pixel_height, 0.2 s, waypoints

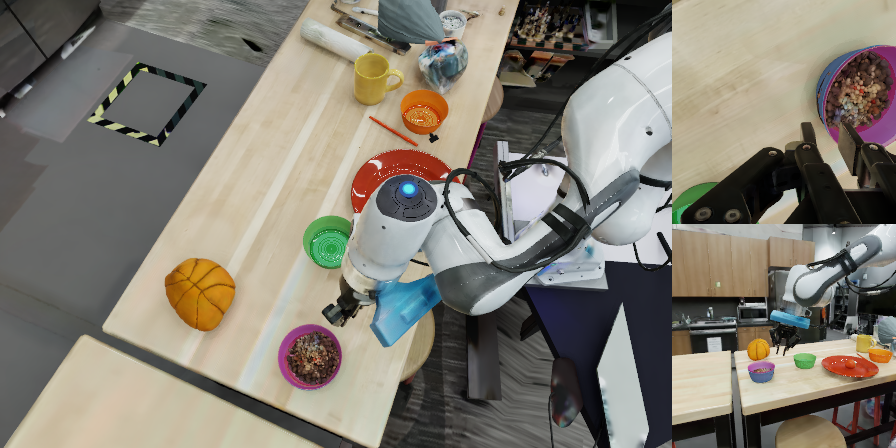R 15 779 214, -19 97 -16, -73 -24 -64, 25. Camera 904, 0 89 45, 100 1 0

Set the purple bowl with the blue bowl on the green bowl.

R341320123498501501499
